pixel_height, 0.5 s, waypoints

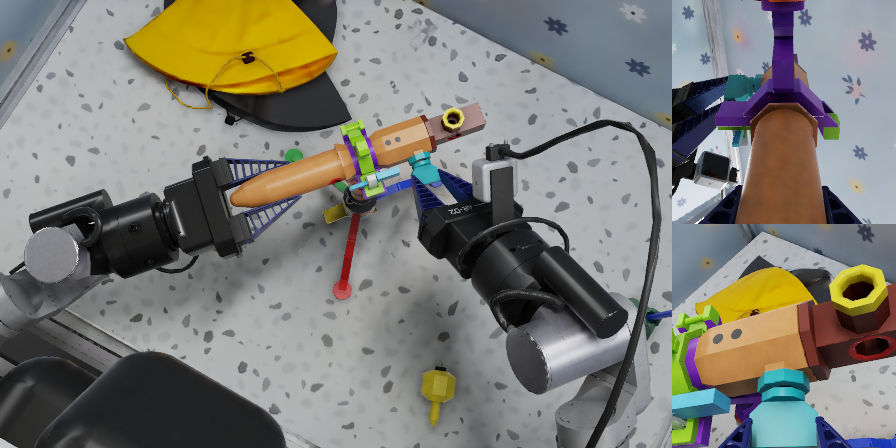R 111 996 241, -44 51 74, 90 32 31, 33. L -57 1011 240, 94 -6 32, -32 -1 95, 40. Camera 1317, 0 98 18, 100 0 0

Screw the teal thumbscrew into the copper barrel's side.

R430177320485500541467 L289182306500500500460
